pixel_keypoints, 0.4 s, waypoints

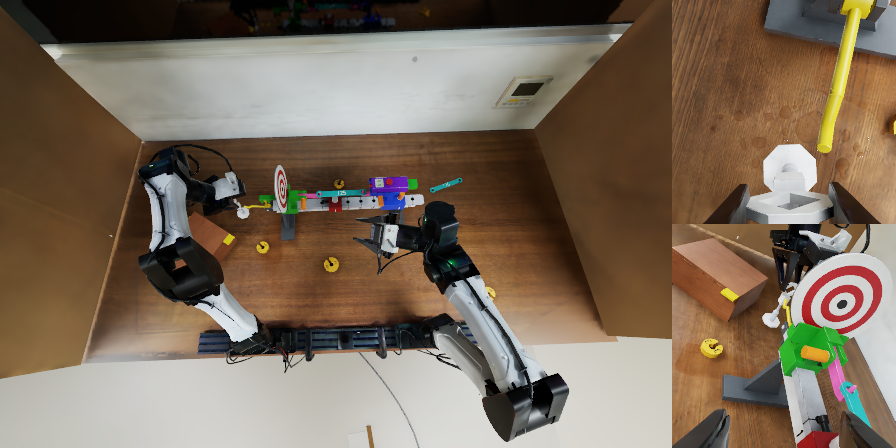R 57 14 653, -93 -18 31, 14 -98 -14, 44. L -311 -66 818, 42 13 90, 29 92 -27, 32. Camera 909, -1 -35 -94

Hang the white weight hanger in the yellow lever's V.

R574523499522530502525487499 L366457504400481505398464502
